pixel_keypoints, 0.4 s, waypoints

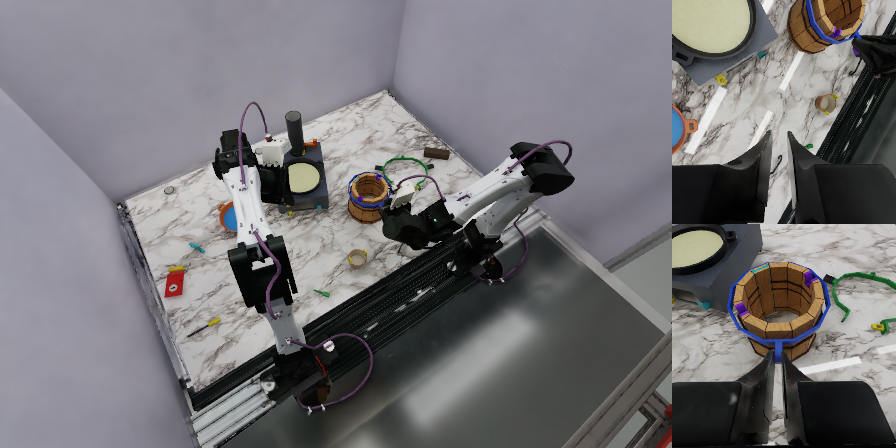R 139 -48 1007, -40 -61 69, 91 -35 22, 8. L -125 -67 904, 51 1 86, 85 14 -51, 17. Camera 940, 0 -53 -85

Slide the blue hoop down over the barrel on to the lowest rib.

R567521525542485524549482522 L421457500460463498447461502
